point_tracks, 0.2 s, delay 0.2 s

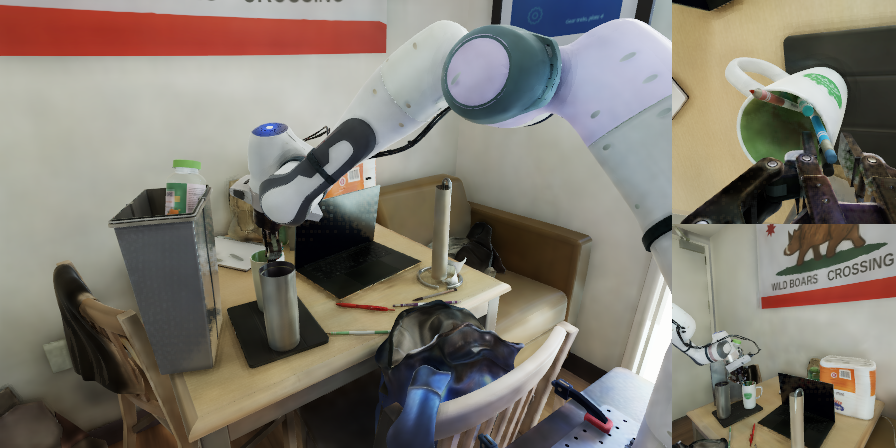R -160 79 947, -10 77 64, 30 63 -71, 24. Camera 586, -3 -93 -36
0: (270.8, 218.5, 0.871)
1: (269.4, 250.1, 0.963)
2: (272.7, 262.5, 0.932)

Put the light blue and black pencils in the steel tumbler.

0: (270.1, 219.0, 0.871)
1: (270.2, 253.5, 0.955)
2: (271.6, 259.2, 0.941)
